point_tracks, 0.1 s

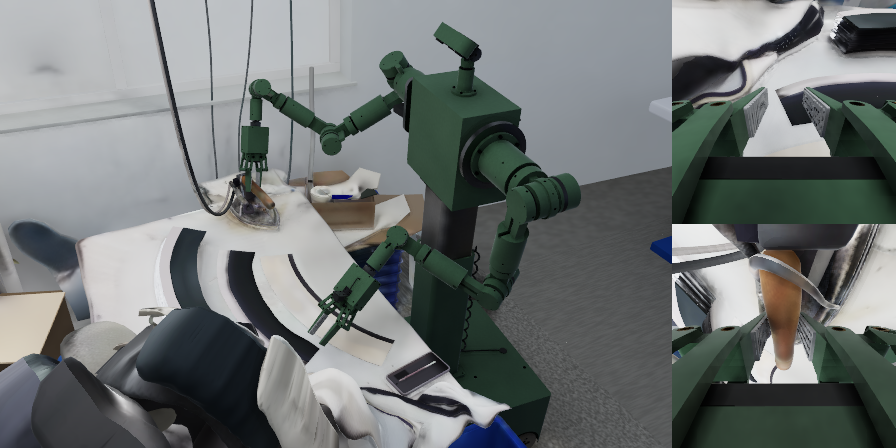R -293 -130 2316, -5 99 12, 71 -5 70, 33. L -47 301 1769, -62 79 -1, -59 -46 66, 44. Camera 1316, 0 -83 -56
0: (254.5, 153.3, 2.301)
1: (247.2, 187.4, 2.297)
2: (259.1, 187.3, 2.335)
10: (346.2, 300.5, 1.770)
11: (312.1, 328.7, 1.790)
12: (325.6, 342.1, 1.747)

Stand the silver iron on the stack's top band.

0: (254.1, 149.4, 2.276)
1: (249.0, 183.6, 2.284)
2: (253.7, 183.8, 2.297)
10: (346.1, 300.4, 1.769)
11: (311.9, 328.5, 1.790)
12: (325.7, 342.3, 1.747)
